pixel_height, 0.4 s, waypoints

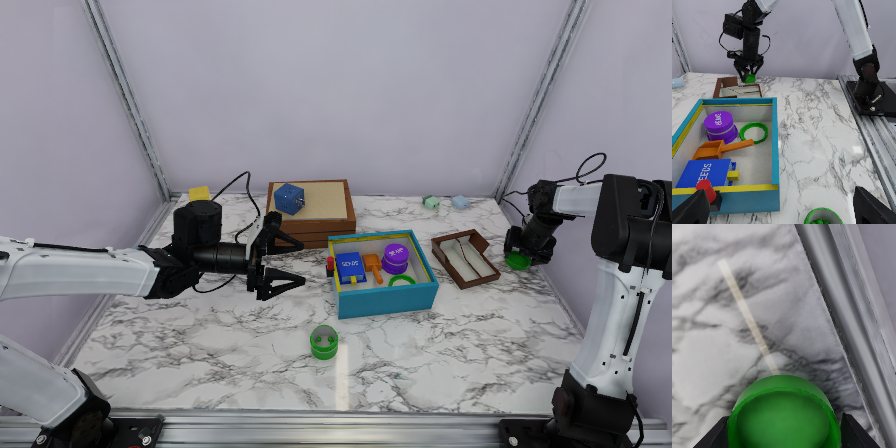R 517 639 622, 11 97 23, 90 0 -43, 61. L -65 450 419, 98 19 10, 10 -1 -99, 88. Camera 658, 1 64 76, 100 -1 0

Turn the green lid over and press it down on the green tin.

R523250054496501501488 L335240225503508483501
